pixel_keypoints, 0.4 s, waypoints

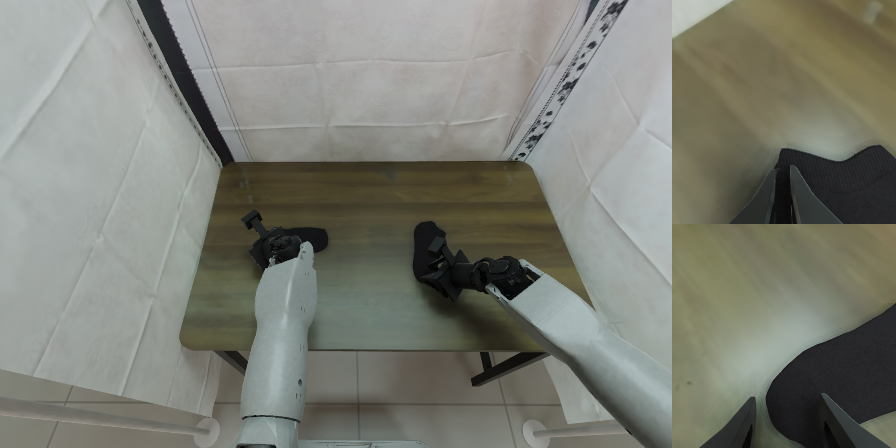R 232 125 832, -52 8 85, 61 -67 44, 39. L -206 58 901, -53 -4 85, 69 -60 41, 9. Base. Head 0 56. Camera 797, 0 -56 -83

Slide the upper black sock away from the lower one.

R631584526586589526595568521 L442539500428529498422535502 B500500500
